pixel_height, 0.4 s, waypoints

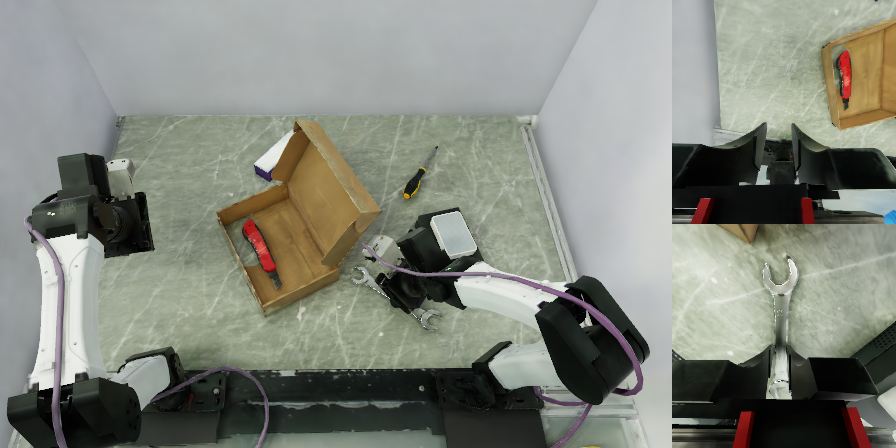R 142 941 387, -42 86 30, 57 -1 82, 21. L -354 743 404, -9 87 49, 98 -1 20, 40. Camera 958, 1 85 52, 100 -1 0

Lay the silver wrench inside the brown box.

R408295058499500499479 L137245216500499501499
